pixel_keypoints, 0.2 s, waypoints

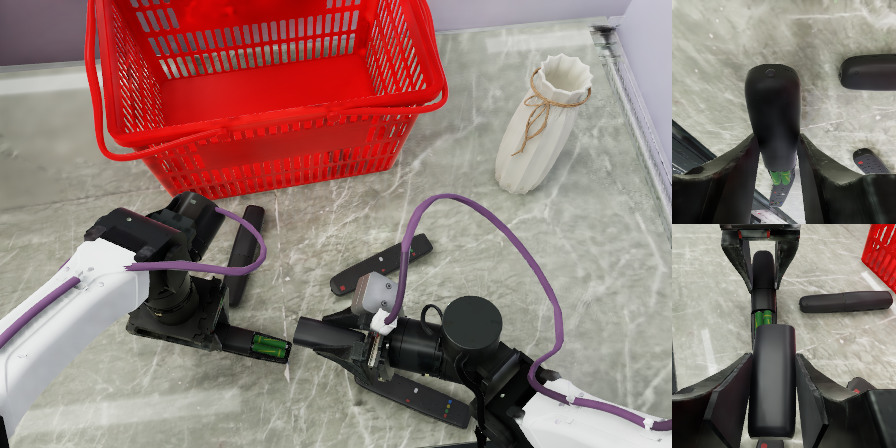R -12 133 751, -95 -16 28, 27 -87 41, 34. L -160 140 812, -5 45 89, 23 -87 44, 33. Camera 870, 0 -44 -90

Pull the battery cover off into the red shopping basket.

R594631457494598485501576466 L364617516384652504380673523
